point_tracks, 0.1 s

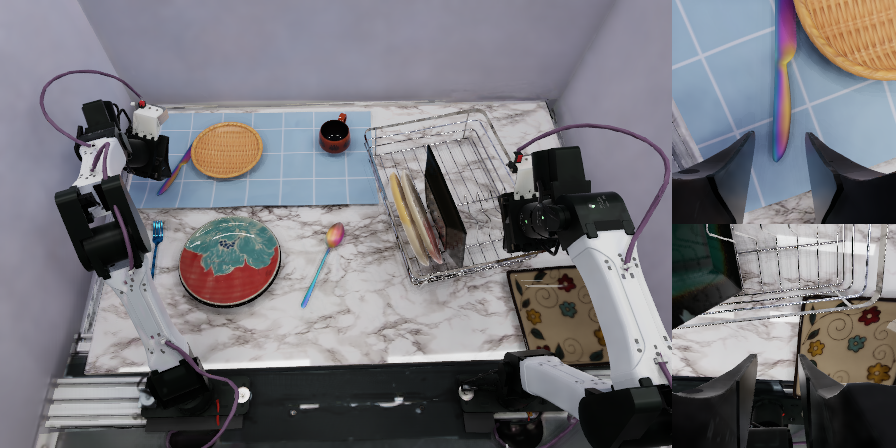R 327 29 847, -1 2 100, 99 -14 1, 32. L -419 -133 1105, 21 -13 97, 95 27 -17, 42. Camera 953, 1 -50 -86
0: (546.3, 241.3, 0.727)
1: (501.7, 242.0, 0.847)
2: (530.0, 237.9, 0.847)
10: (127.0, 168.7, 0.989)
11: (171.4, 171.2, 1.100)
12: (148.3, 164.7, 1.111)

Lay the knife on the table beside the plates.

0: (541.6, 230.0, 0.713)
1: (491.5, 239.4, 0.828)
2: (518.8, 236.5, 0.835)
10: (127.1, 168.7, 0.989)
11: (171.6, 171.2, 1.100)
12: (148.1, 164.7, 1.111)
